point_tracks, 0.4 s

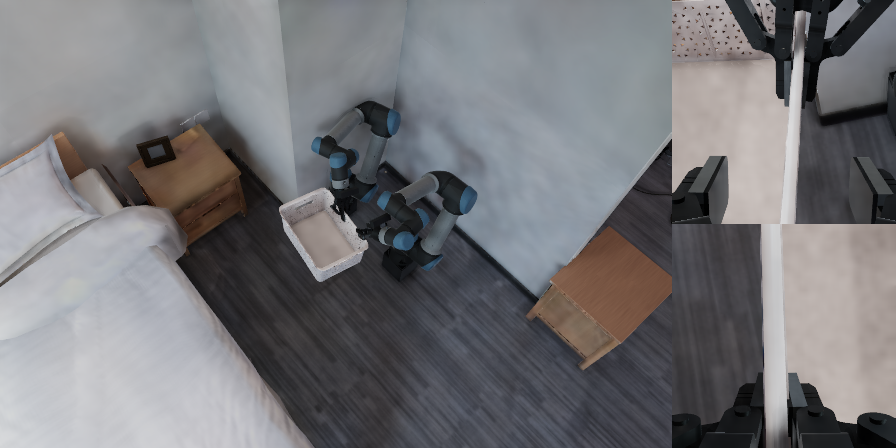R 40 -31 2666, 11 90 42, -86 30 -41, 5. L 123 18 2539, -54 -18 82, 81 -38 44, 50. Camera 2947, 0 -49 -87
0: (341.9, 193.3, 2.615)
1: (346.9, 216.5, 2.671)
2: (342.3, 218.1, 2.660)
10: (380.4, 233.3, 2.440)
11: (370.2, 225.0, 2.555)
12: (357.7, 231.1, 2.524)

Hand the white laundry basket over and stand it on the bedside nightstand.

0: (339.5, 193.9, 2.612)
1: (343.8, 217.4, 2.666)
2: (340.1, 218.6, 2.659)
10: (380.2, 233.3, 2.440)
11: (370.1, 225.1, 2.555)
12: (357.6, 231.2, 2.524)
